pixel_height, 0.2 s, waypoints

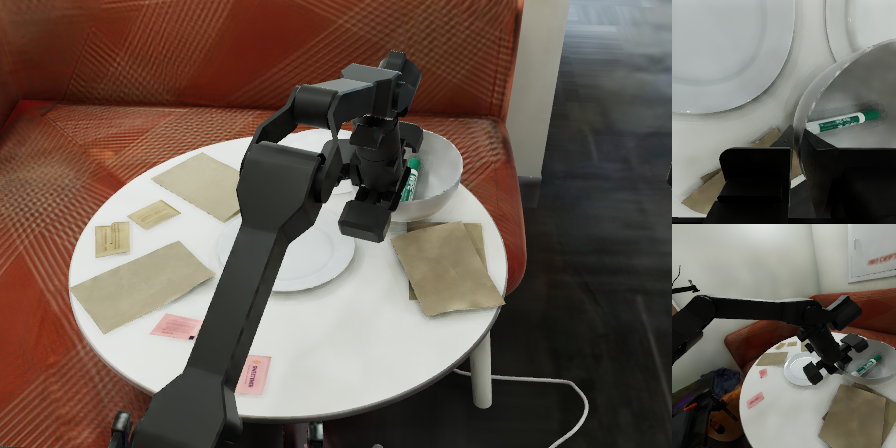R 70 744 984, 11 95 30, 34 -32 89, 2. Camera 790, 0 62 79, 100 0 0

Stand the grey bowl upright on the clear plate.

R387208049500500500498
